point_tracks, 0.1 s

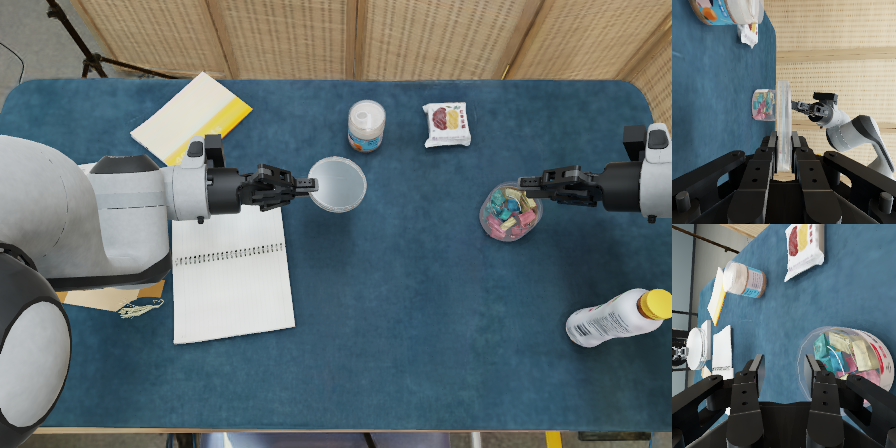R 331 -60 771, -75 -4 66, 63 26 74, 36. L -49 -60 758, 98 -6 17, 13 -38 -92, 11. Camera 824, -1 -37 -93
0: (616.1, 187.2, 0.693)
1: (528.2, 182.6, 0.751)
2: (538.6, 193.2, 0.792)
10: (231.4, 190.8, 0.738)
11: (306.6, 183.4, 0.744)
12: (305.3, 191.7, 0.772)

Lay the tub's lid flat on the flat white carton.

0: (612.8, 192.5, 0.678)
1: (525.1, 186.3, 0.748)
2: (539.5, 195.2, 0.785)
10: (203.2, 190.9, 0.728)
11: (279.6, 185.1, 0.739)
12: (279.3, 190.7, 0.757)
